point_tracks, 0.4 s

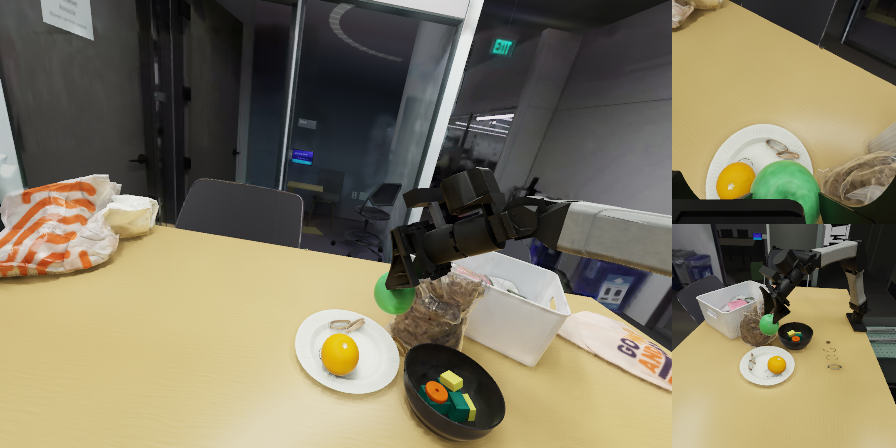R 126 111 523, -59 32 74, 76 -10 65, 62. Camera 451, 17 -93 -33
0: (459.3, 269.7, 0.434)
1: (387.9, 287.0, 0.496)
2: (413.7, 276.8, 0.549)

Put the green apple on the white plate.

0: (427.5, 300.3, 0.477)
1: (374.7, 315.4, 0.551)
2: (388.1, 309.5, 0.577)
